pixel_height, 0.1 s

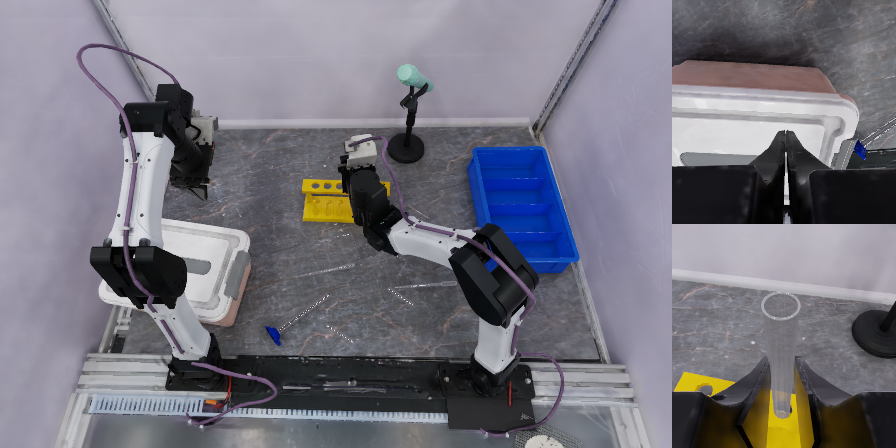R 10 764 610, -15 7 99, 99 0 15, 18. L -312 720 497, 2 97 24, 99 0 -10, 0. Camera 967, -3 87 50, 100 4 0

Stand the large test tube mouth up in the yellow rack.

R353166187500500500482 L204193247500500500500
